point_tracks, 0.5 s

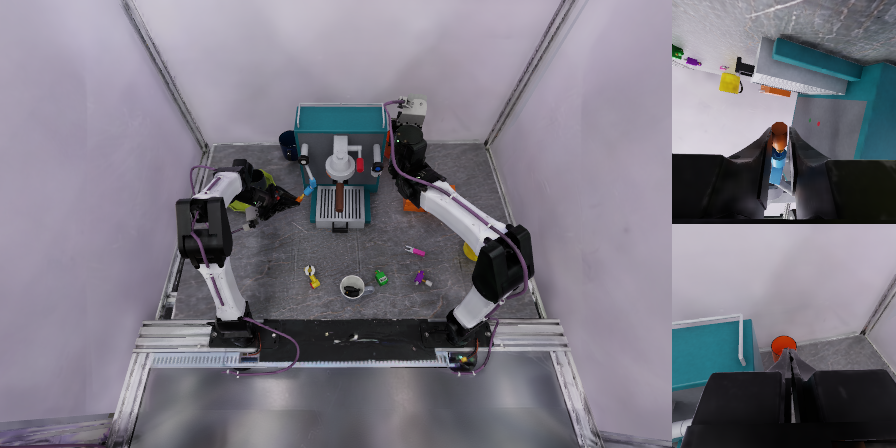R 187 -275 849, 19 -87 46, 98 15 -13, 0. L -134 -67 1007, 73 29 62, -25 -73 64, 15. Camera 951, -1 -50 -87
0: (400.8, 156.4, 0.793)
1: (401.3, 122.1, 0.850)
2: (408.7, 122.9, 0.847)
10: (261.6, 189.5, 0.933)
11: (293.3, 199.3, 1.018)
12: (295.1, 206.8, 0.996)

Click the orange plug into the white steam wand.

10: (262.2, 189.3, 0.930)
11: (294.2, 201.0, 1.011)
12: (295.3, 205.2, 0.998)
